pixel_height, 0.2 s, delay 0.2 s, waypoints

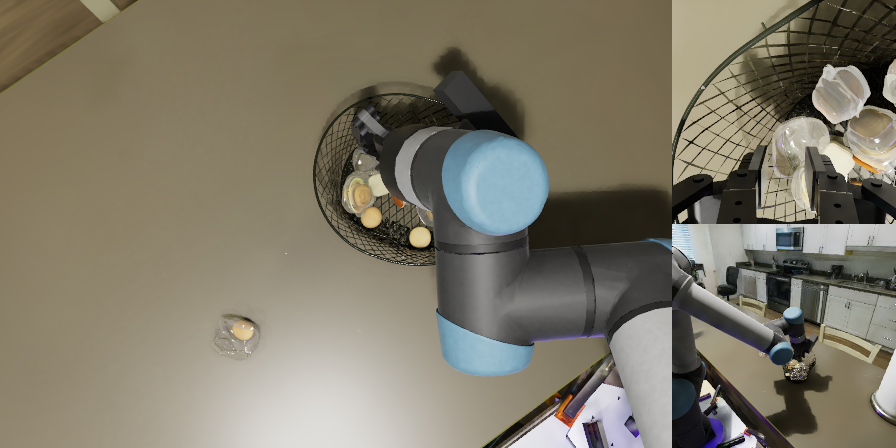R 50 929 191, -27 93 26, 66 38 -65, 24. Camera 1004, 0 99 13, 100 0 0

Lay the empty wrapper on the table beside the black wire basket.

R372157055500501500500
